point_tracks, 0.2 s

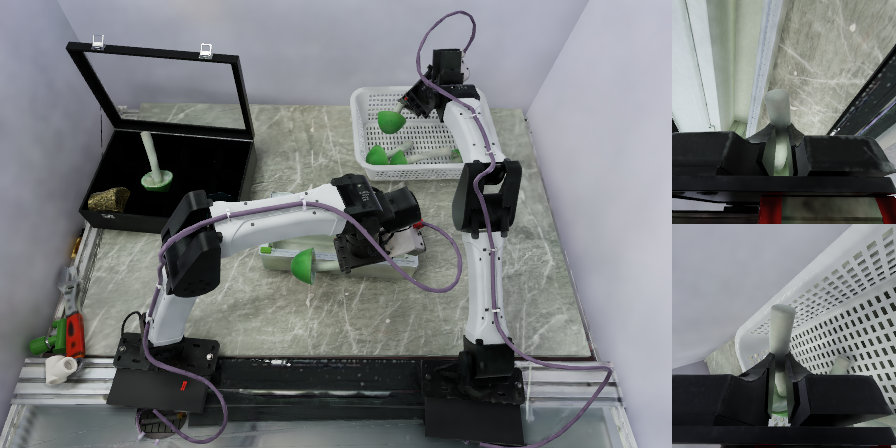R 175 -311 1119, -19 -35 92, 68 63 38, 11. L 22 79 884, 9 40 91, 22 89 -41, 12. Camera 939, 2 -50 -87
0: (423.2, 105.3, 1.010)
1: (401.6, 95.7, 1.114)
2: (409.2, 104.6, 1.125)
10: (342.4, 242.3, 0.774)
11: (348.8, 271.3, 0.877)
12: (345.1, 256.6, 0.890)

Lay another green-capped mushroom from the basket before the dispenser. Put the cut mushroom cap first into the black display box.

0: (425.3, 99.4, 0.973)
1: (403.9, 91.3, 1.079)
2: (408.8, 97.5, 1.087)
10: (318.3, 221.3, 0.772)
11: (330.6, 242.9, 0.883)
12: (327.1, 233.9, 0.889)
